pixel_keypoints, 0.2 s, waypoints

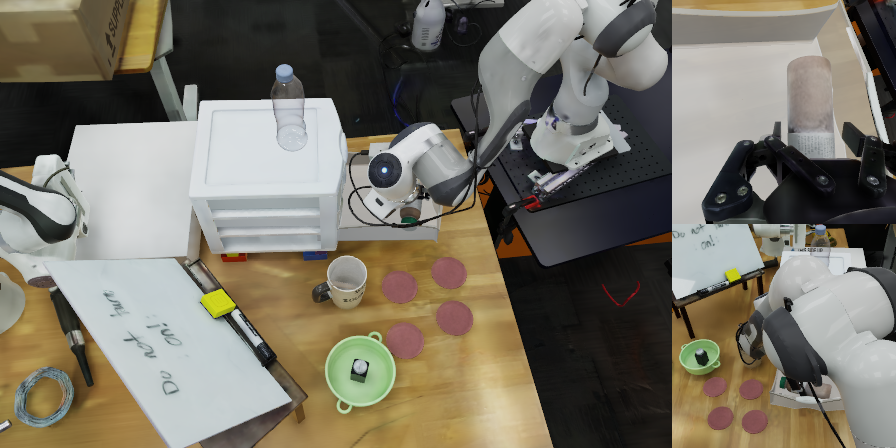R 193 -70 1390, 28 9 95, 96 0 -28, 72. Camera 1255, 0 -52 -86

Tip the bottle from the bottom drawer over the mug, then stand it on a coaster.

R569451504560462503592463505
